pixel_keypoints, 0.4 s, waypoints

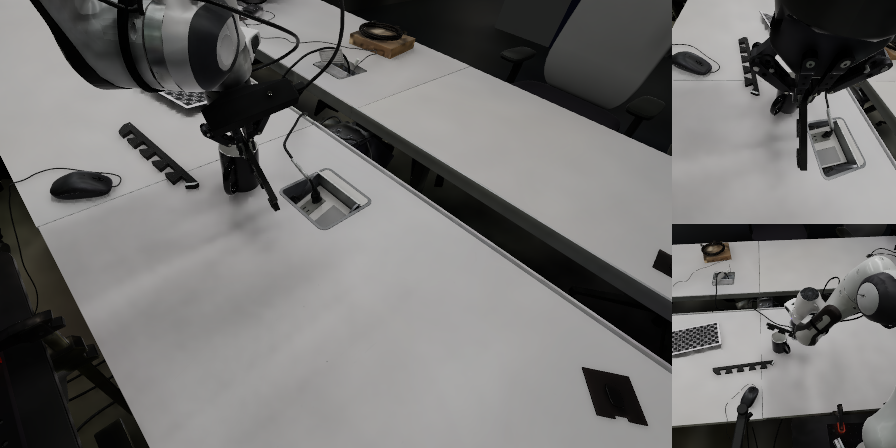R -170 -142 695, 0 52 85, 86 -43 26, 9. Camera 552, 10 -70 -71

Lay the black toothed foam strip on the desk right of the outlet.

R392310482402392484412387482
